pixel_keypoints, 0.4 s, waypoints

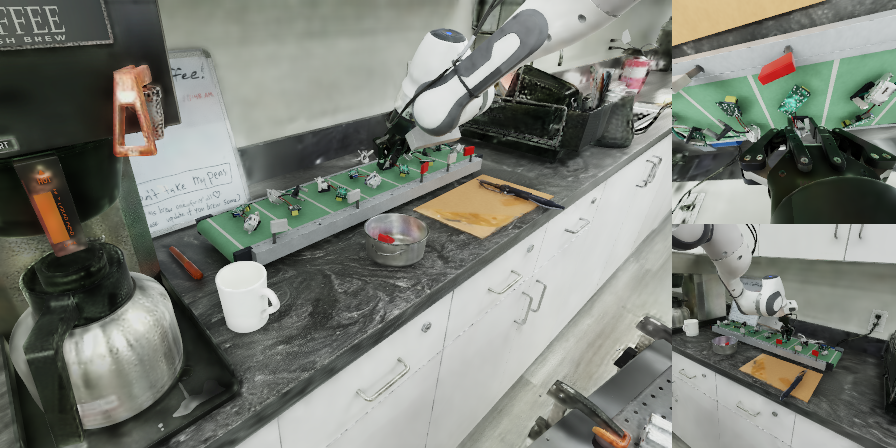R 130 -156 1000, -23 58 78, -86 26 -44, 33. Camera 425, -1 -87 -49

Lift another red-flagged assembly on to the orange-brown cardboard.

R567352499554405492547408506
